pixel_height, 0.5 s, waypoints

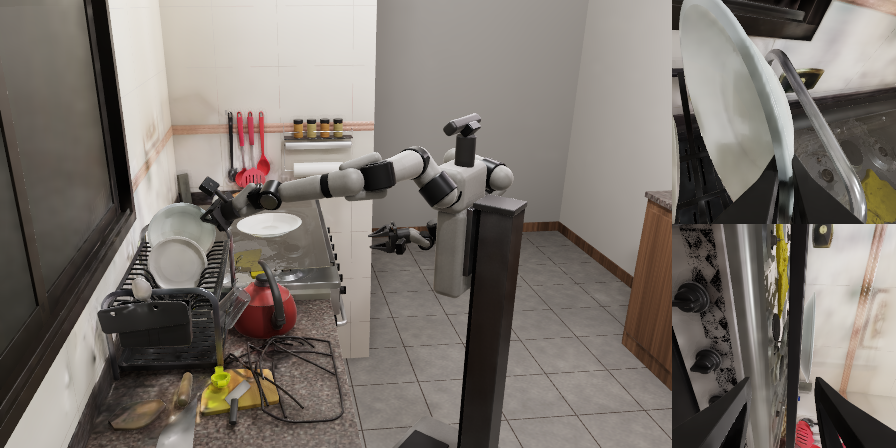R 128 796 2003, -99 15 -5, -14 -99 -2, 40. L -371 572 1620, -81 38 44, 31 -36 88, 6. Base. Camera 870, 0 34 94, 100 0 0

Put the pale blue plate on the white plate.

R372241074500500500499 L215186374490512508494 B500500500
